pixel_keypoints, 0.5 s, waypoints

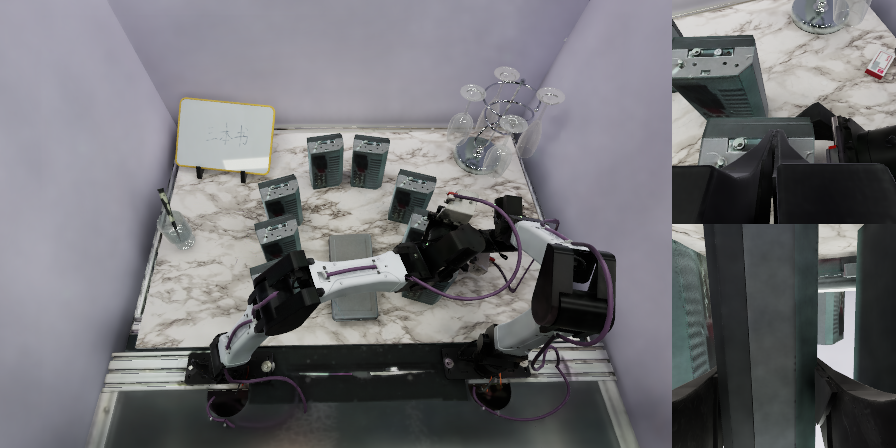R 248 34 948, -75 10 65, -31 82 -49, 59. L 248 -13 866, 28 -68 67, 96 26 -14, 3. Camera 940, 1 -50 -87

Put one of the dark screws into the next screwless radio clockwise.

R642514500599504497593536503 L600551512608498512601495511
